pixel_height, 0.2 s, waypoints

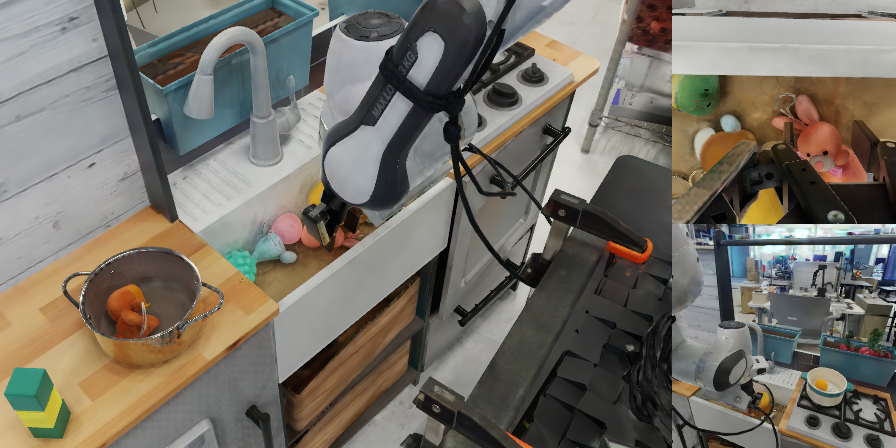R 6 728 675, -8 99 8, -69 0 -73, 46. Camera 823, 0 72 69, 100 0 0

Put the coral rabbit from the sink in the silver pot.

R336238085501500501459
